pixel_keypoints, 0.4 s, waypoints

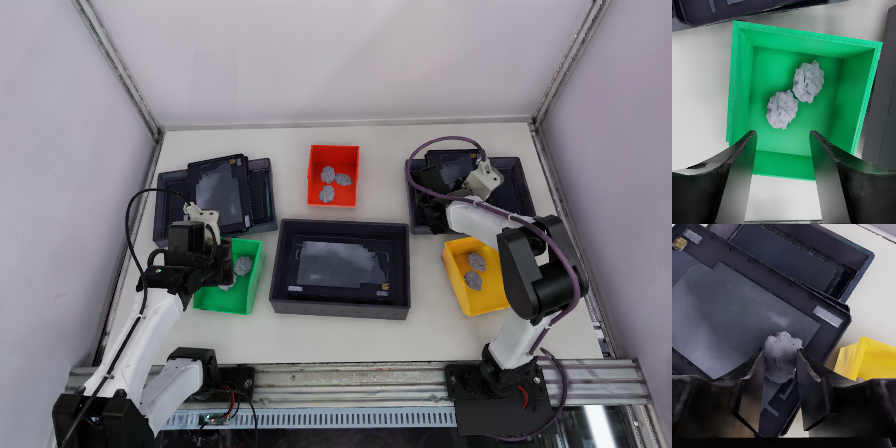R 323 -36 1021, 72 -21 67, 57 72 -39, 30. L -268 106 951, 3 -11 99, 100 -1 -3, 51. Camera 953, -3 -52 -85

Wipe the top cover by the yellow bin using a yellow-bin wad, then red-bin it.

R598455471619431472630443477 L364590500400570499366570500
